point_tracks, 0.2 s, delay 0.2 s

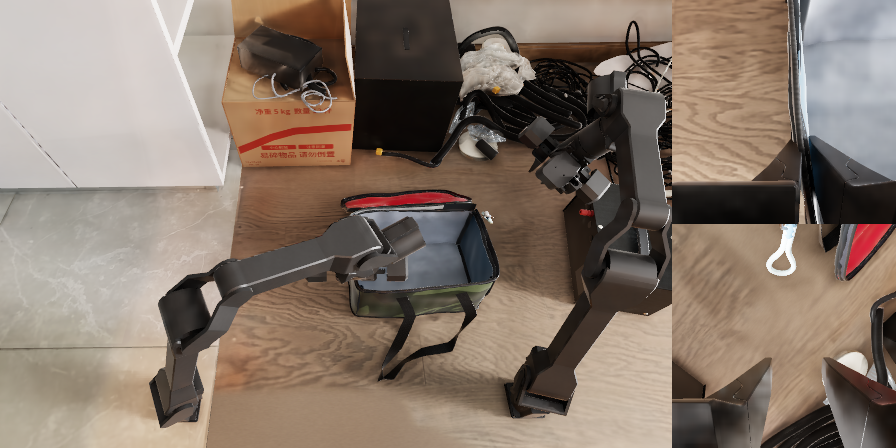R 424 -104 854, -18 28 94, -68 -73 9, 30. L 35 87 825, -3 16 99, 100 -1 3, 3. Camera 881, 0 -53 -85
0: (583.1, 147.7, 0.741)
1: (548.7, 182.7, 0.851)
2: (531.3, 165.6, 0.856)
10: (358.5, 263.6, 0.707)
11: (358.9, 267.4, 0.825)
12: (347.7, 267.5, 0.825)

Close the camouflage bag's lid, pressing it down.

0: (571.9, 143.7, 0.747)
1: (540.3, 179.6, 0.858)
2: (520.7, 165.1, 0.860)
10: (362.3, 273.2, 0.696)
11: (358.9, 276.6, 0.815)
12: (348.9, 277.8, 0.813)
